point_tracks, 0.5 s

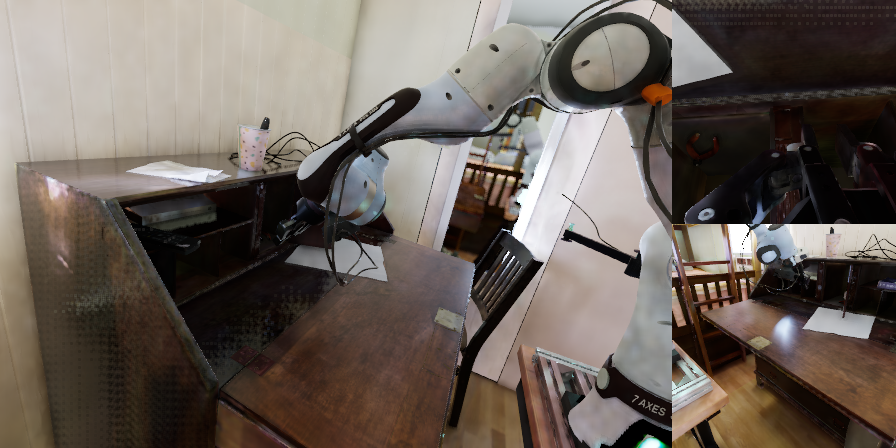R -141 40 837, -65 57 50, -49 19 -85, 21. Camera 434, 16 -93 -33
0: (309.6, 212.1, 0.777)
1: (286.0, 237.7, 0.854)
2: (275.9, 241.4, 0.819)

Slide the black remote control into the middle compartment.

0: (304.5, 207.1, 0.713)
1: (283.1, 230.3, 0.812)
2: (259.7, 240.8, 0.732)
